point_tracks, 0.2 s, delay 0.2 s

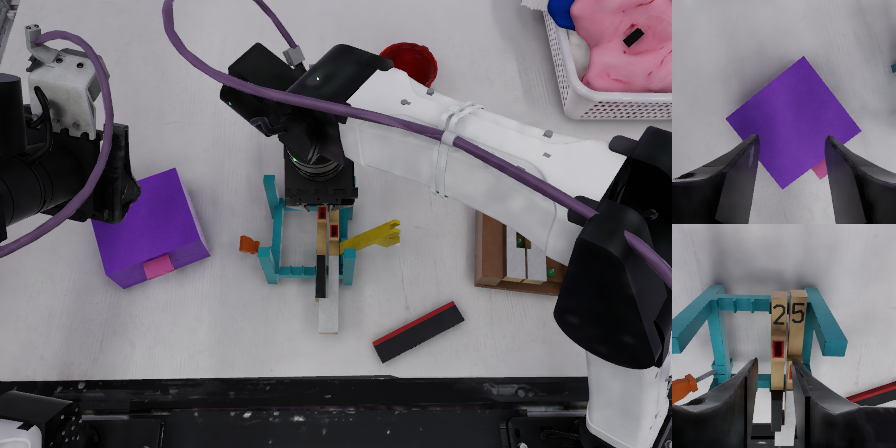R -20 -32 659, -1 6 100, 100 0 1, 25. L -255 -47 596, 16 -33 93, 97 22 -9, 50. Camera 699, 1 -40 -92
0: (317.4, 185.4, 0.539)
1: (301.9, 198.5, 0.659)
2: (337.8, 198.4, 0.659)
10: (37.3, 215.6, 0.484)
11: (139.0, 188.7, 0.592)
12: (81.5, 175.5, 0.599)

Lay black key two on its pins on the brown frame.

0: (318.3, 184.2, 0.529)
1: (302.7, 194.8, 0.649)
2: (340.1, 195.5, 0.649)
10: (37.4, 215.8, 0.484)
11: (138.9, 188.8, 0.593)
12: (81.4, 175.7, 0.599)
